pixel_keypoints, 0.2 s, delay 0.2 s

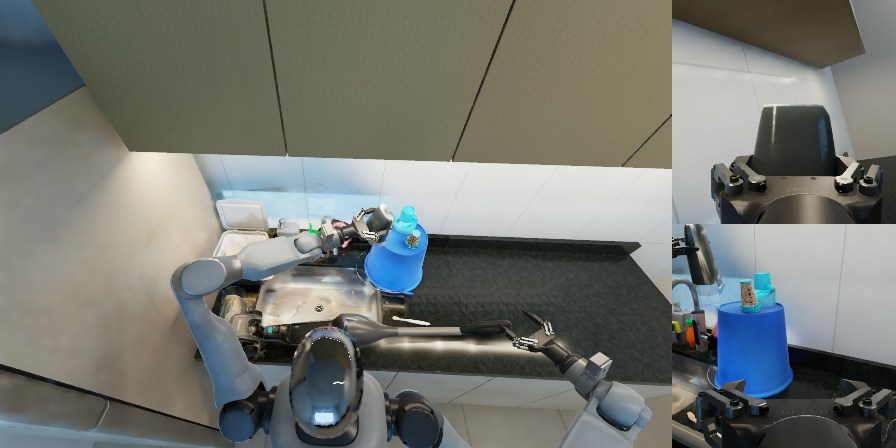R 578 308 885, -41 -46 79, 91 -32 28, 103. L 178 -19 956, 93 -33 19, 38 84 -39, 85. Camera 1277, 1 -67 -74

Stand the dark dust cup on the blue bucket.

L531501546564490544554473540
